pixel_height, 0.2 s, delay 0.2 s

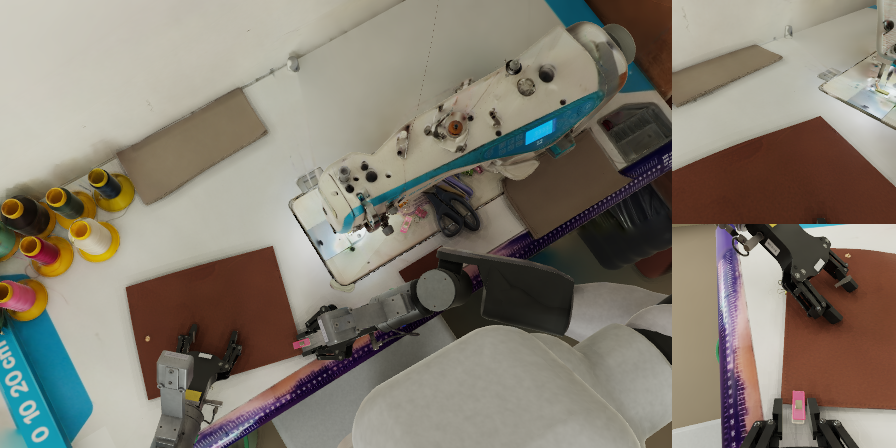R -46 1069 74, -78 56 -27, -32 1 95, 21. L -202 1067 84, 15 55 82, 98 0 -18, 60. Camera 1082, 0 97 25, 100 0 0

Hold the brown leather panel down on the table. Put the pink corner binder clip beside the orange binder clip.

R307343013500501500479 L212339010498500500501
